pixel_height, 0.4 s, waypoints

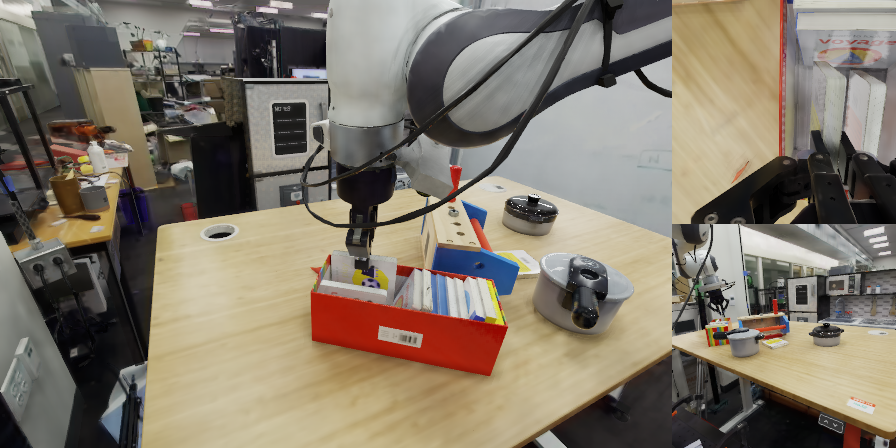R 49 269 420, 6 99 13, -23 14 -96, 13. Camera 392, 1 45 89, 100 -2 0

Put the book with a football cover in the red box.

R357276098501500502487
